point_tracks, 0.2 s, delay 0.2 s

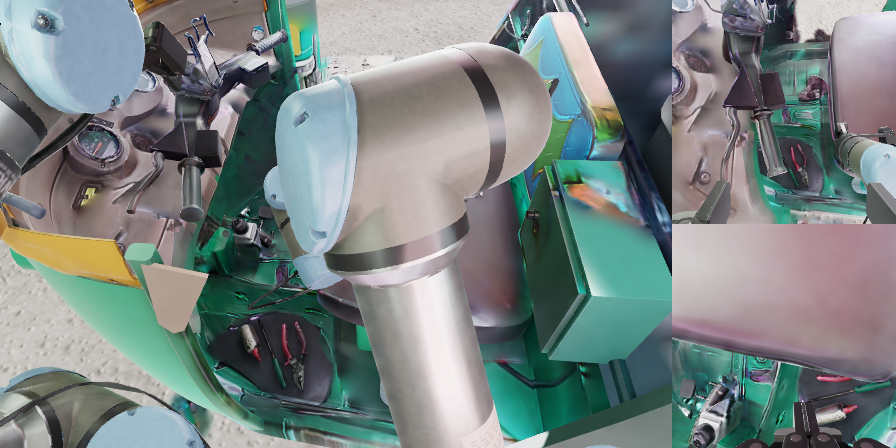R -60 52 1017, 7 37 93, 9 92 -38, 0. L -238 -173 582, 8 21 97, 100 5 -9, 87. Camera 840, -5 -67 -74
0: (300.6, 227.8, 0.906)
1: (308.0, 243.7, 1.021)
2: (308.6, 252.6, 1.013)
10: (84.8, 22.5, 0.465)
11: (184.9, 84.6, 0.577)
12: (101.2, 82.8, 0.586)

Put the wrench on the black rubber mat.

0: (311.7, 204.6, 0.898)
1: (321.5, 225.0, 1.011)
2: (323.2, 233.4, 1.002)
10: (84.8, 22.5, 0.465)
11: (184.9, 84.6, 0.577)
12: (101.1, 82.8, 0.586)
